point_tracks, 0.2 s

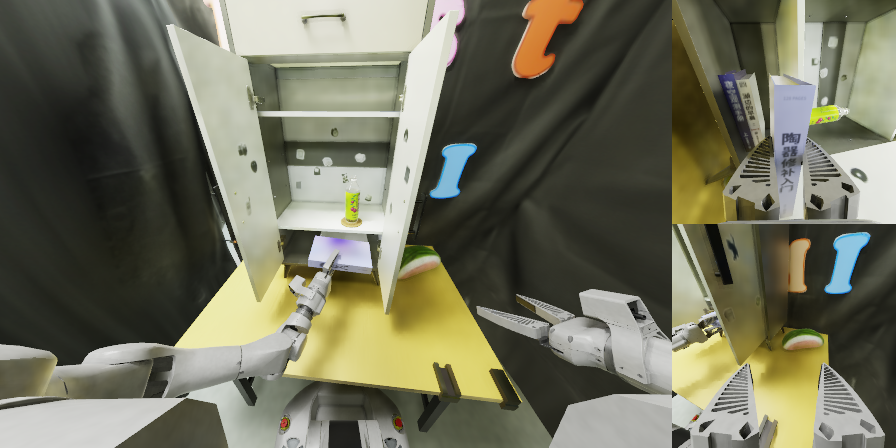R 423 208 481, -22 0 98, 97 -14 22, 119. L -1 136 767, 40 -58 71, 4 -76 -65, 50. Base. Camera 765, 0 -86 -50
0: (568.5, 331.6, 0.364)
1: (479.8, 311.7, 0.466)
2: (521.9, 299.2, 0.496)
10: (322.6, 280.8, 0.682)
11: (336.2, 251.7, 0.744)
12: (335.4, 262.8, 0.790)
base: (0.000, 0.000, 0.000)

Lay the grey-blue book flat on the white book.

0: (568.6, 331.6, 0.363)
1: (479.9, 311.8, 0.465)
2: (522.0, 299.2, 0.496)
10: (324.3, 275.1, 0.702)
11: (336.1, 250.2, 0.779)
12: (336.1, 255.1, 0.798)
